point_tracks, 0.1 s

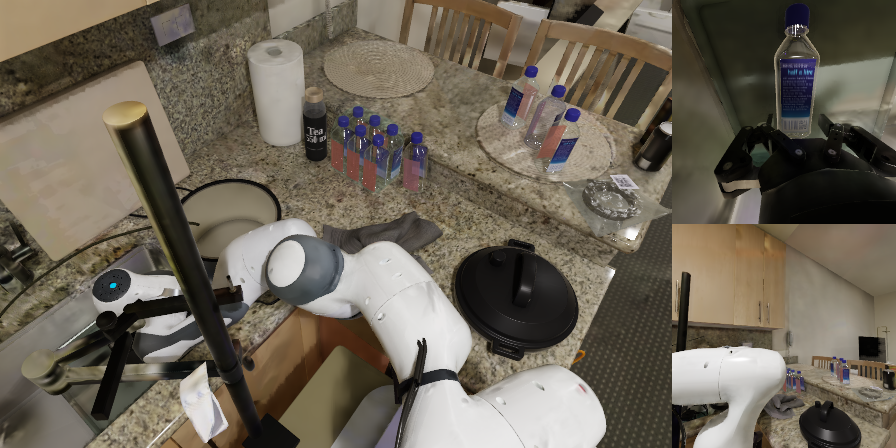R -480 301 1091, -17 55 82, -74 48 -47, 80. Camera 890, 0 -66 -75
0: (136.5, 326.0, 0.992)
1: (164.9, 330.8, 1.114)
2: (127.5, 355.0, 1.067)

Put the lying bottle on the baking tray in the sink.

0: (131.8, 316.3, 0.959)
1: (162.7, 321.1, 1.082)
2: (124.8, 345.9, 1.038)
